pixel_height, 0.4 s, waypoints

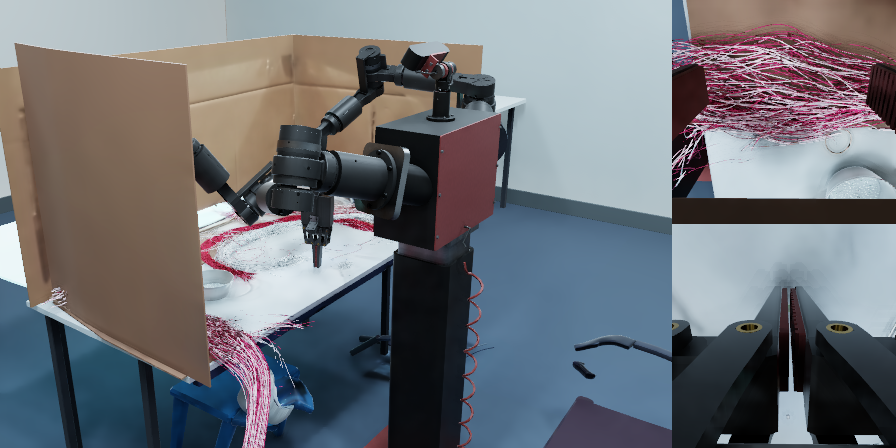R -56 819 1912, -1 100 0, -93 -1 36, 2. L -388 655 1479, -1 100 -3, -82 1 58, 86. Camera 848, 0 34 94, 100 0 0

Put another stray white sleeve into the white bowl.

R274251091482519533498 L171270193
